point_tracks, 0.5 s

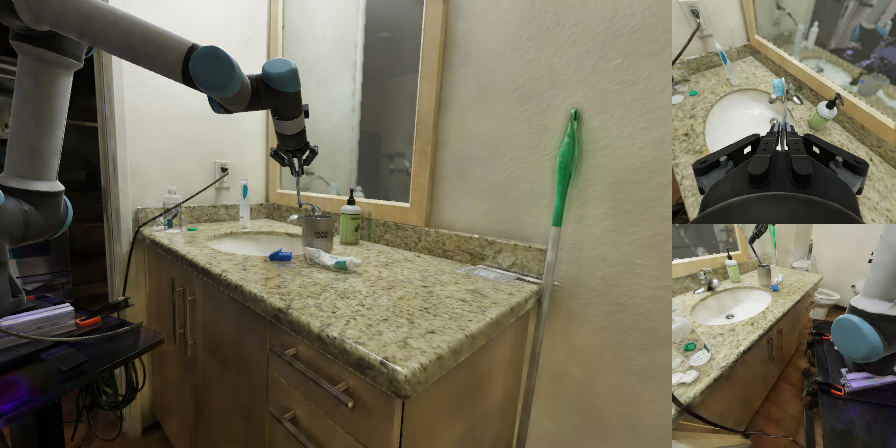R -108 -150 922, 2 57 82, 100 -5 0, 9. Camera 222, 4 -99 -15
0: (291.6, 136.2, 0.824)
1: (292.1, 170.4, 0.922)
2: (302.5, 169.9, 0.922)

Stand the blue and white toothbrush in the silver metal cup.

0: (313.1, 113.1, 0.769)
1: (315.7, 143.6, 0.881)
2: (323.1, 143.9, 0.879)
